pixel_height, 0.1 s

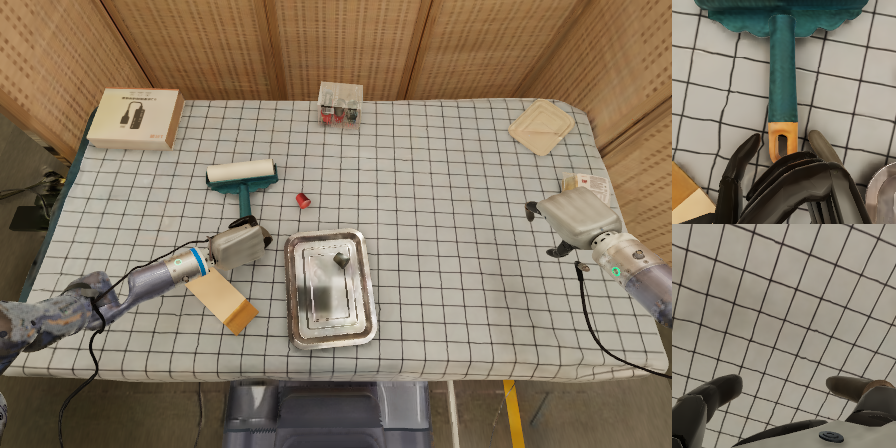R 403 577 231, 0 100 1, -30 -1 95, 60, tips -5 87 127, -15 135 142, -25 79 102, -36 78 79, -53 79 71. L -189 714 286, -7 95 31, 99 2 16, 48, tips 37 88 121, 61 127 135, 54 77 86, 61 79 67, 72 81 52. Camera 732, 2 92 40, 100 -2 0

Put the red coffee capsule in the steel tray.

R542234155500500500505t500500500i500499500 L247231018500500500507t500500500i500499500
